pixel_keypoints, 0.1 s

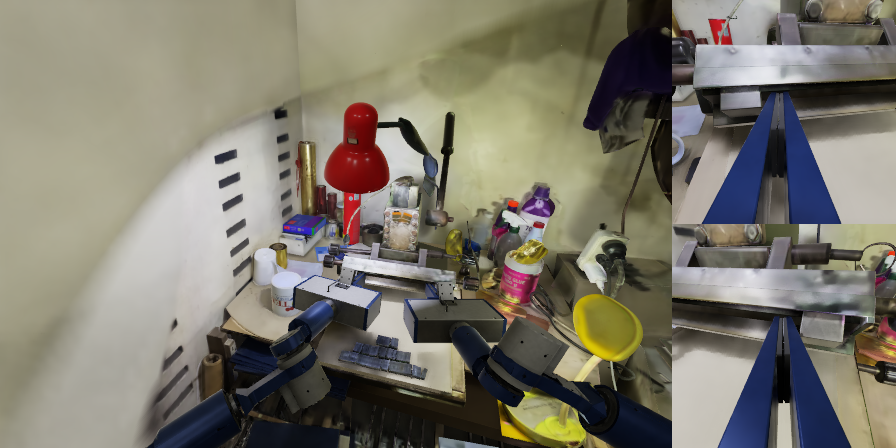R 206 147 701, -1 -19 98, 100 0 1, 0. L 58 130 743, 43 -15 89, 90 17 -40, 0. Base. Camera 608, 0 -91 -41

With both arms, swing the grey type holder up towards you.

R612639500589600499598600499 L503611499529585499521582499 B500500500
